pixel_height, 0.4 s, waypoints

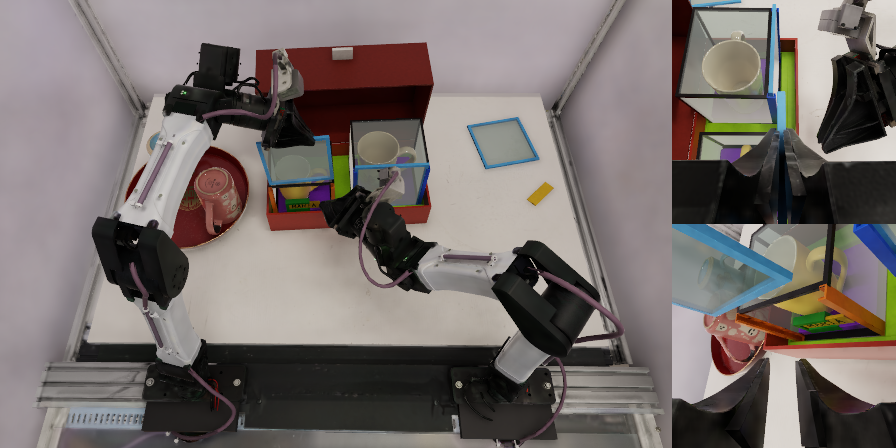R -23 823 504, -48 23 85, 65 74 17, 22. L -57 674 562, 93 37 7, 7 0 -100, 6. Camera 981, -1 87 49, 100 1 0

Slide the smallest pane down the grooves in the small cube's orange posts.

R331208156468503541501 L310141295500502500494
